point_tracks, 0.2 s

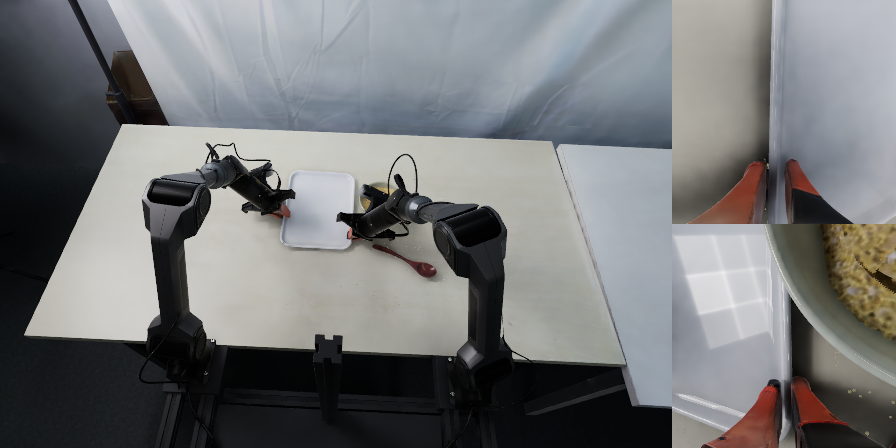R 44 28 1062, -48 31 82, 87 31 39, 8. L -144 -30 1096, 50 44 75, 87 -22 -45, 9. Camera 931, 1 -53 -85
0: (377.9, 220.2, 0.963)
1: (348.1, 232.8, 1.056)
2: (357.0, 236.0, 1.067)
10: (255.5, 191.5, 1.006)
11: (287.9, 211.9, 1.090)
12: (279.5, 214.3, 1.103)

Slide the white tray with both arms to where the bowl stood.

0: (370.1, 222.9, 0.918)
1: (340.4, 234.8, 1.013)
2: (347.4, 237.3, 1.022)
10: (247.1, 192.4, 0.961)
11: (280.9, 214.1, 1.045)
12: (274.4, 215.8, 1.055)
